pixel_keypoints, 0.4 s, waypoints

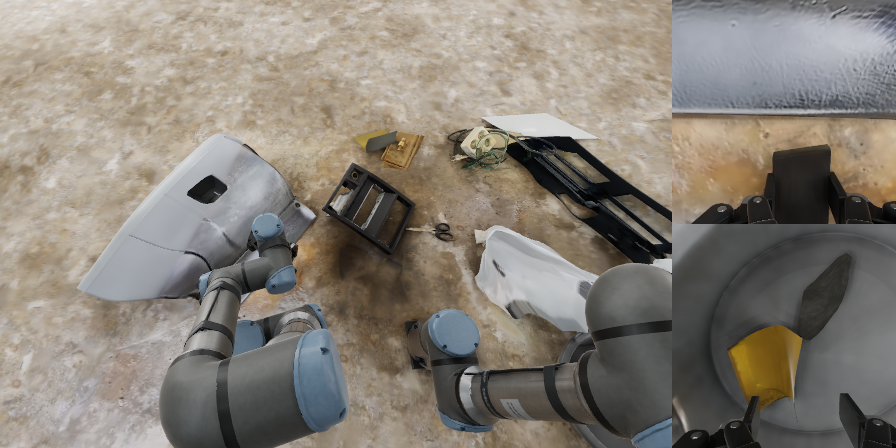R 791 415 841, -28 44 85, -4 88 -47, 65. L -169 151 1065, 1 47 88, 58 -72 38, 43. Camera 1047, 0 -47 -88

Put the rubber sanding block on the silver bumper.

R850732500792710498802758502 L419484439430509439426516452
